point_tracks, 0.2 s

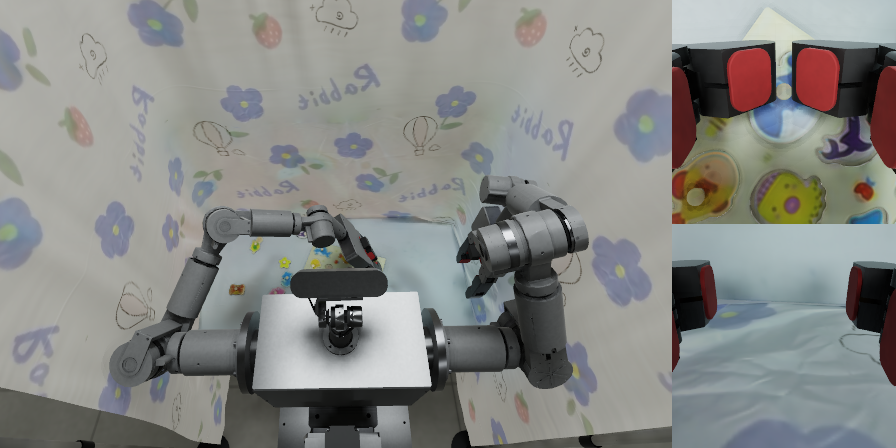R 441 175 1180, 1 54 84, -4 -84 54, 106. L 152 154 1368, 46 41 78, 26 78 -57, 2. Camera 1245, -2 -55 -83
0: (479.8, 259.8, 1.079)
1: (472.5, 294.0, 1.146)
2: (463.4, 259.3, 1.214)
10: (362.8, 252.9, 1.274)
11: (376.2, 266.2, 1.362)
12: (374.4, 261.3, 1.374)

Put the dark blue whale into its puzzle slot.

0: (479.8, 259.7, 1.079)
1: (472.5, 293.9, 1.146)
2: (463.4, 259.3, 1.214)
10: (363.0, 252.5, 1.276)
11: (376.3, 265.5, 1.364)
12: (374.6, 261.2, 1.376)
